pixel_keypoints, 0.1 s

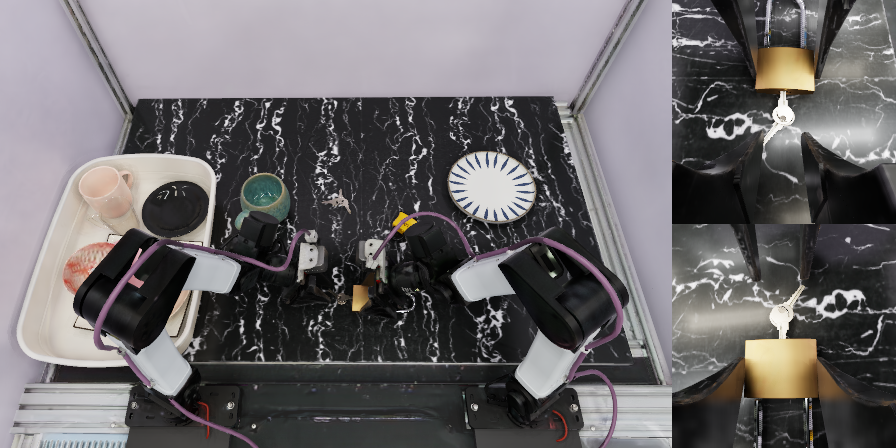R 57 147 1007, -86 25 46, 7 -82 57, 57. L -19 132 996, 91 25 32, -4 83 -55, 34. Camera 962, -2 -51 -86

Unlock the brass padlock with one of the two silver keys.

R581590507526620517527596494 L434577501490613501491580497
